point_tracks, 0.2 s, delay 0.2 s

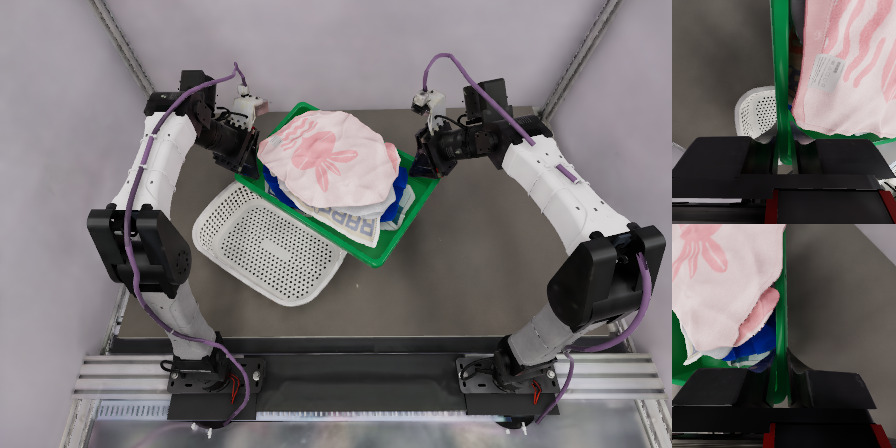R 167 -119 793, -66 0 75, 60 -61 52, 13. L -185 -118 835, 49 15 86, 77 38 -51, 14. Camera 860, -4 -49 -87
0: (467.1, 160.8, 0.703)
1: (411.0, 171.9, 0.785)
2: (418.5, 163.8, 0.802)
10: (211.0, 154.6, 0.732)
11: (258.0, 173.5, 0.826)
12: (247.9, 168.7, 0.843)

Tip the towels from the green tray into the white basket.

0: (429.4, 156.1, 0.711)
1: (381.1, 165.4, 0.800)
2: (386.0, 159.8, 0.809)
10: (179.5, 155.9, 0.742)
11: (228.4, 170.8, 0.839)
12: (222.9, 167.9, 0.849)
